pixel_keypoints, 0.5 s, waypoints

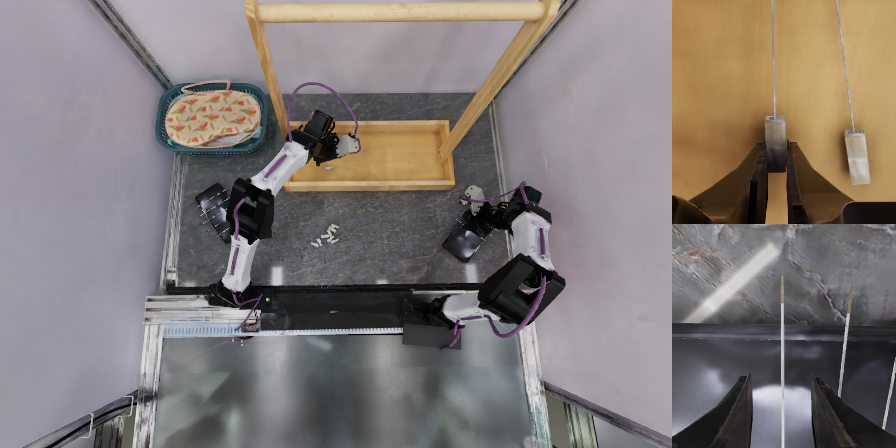R 428 -4 977, -40 -10 91, 62 -77 18, 26. L -26 -235 1047, 45 -6 89, 17 98 -2, 8. Camera 1004, 0 -21 -98

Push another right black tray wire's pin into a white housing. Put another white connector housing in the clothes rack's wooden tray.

R665504499627507499636488500 L474391503492403503492395503
